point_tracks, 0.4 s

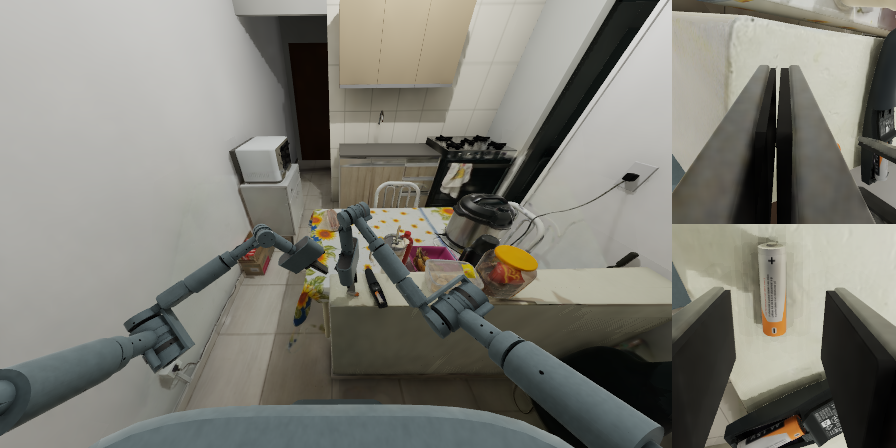R 64 234 732, 13 81 57, 26 -59 77, 34. L -46 190 776, 64 54 55, 75 -59 -29, 1. Base. Camera 694, -1 -79 -61
0: (349.6, 262.8, 0.663)
1: (351.0, 290.0, 0.711)
2: (353.8, 278.5, 0.752)
10: (303.6, 257.2, 0.710)
11: (326.8, 268.6, 0.773)
12: (323.0, 271.3, 0.779)
base: (0.000, 0.000, 0.000)

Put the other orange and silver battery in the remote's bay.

0: (342.8, 268.8, 0.682)
1: (349.2, 295.3, 0.724)
2: (351.6, 283.7, 0.766)
10: (303.6, 257.2, 0.710)
11: (326.8, 268.5, 0.773)
12: (322.9, 271.3, 0.779)
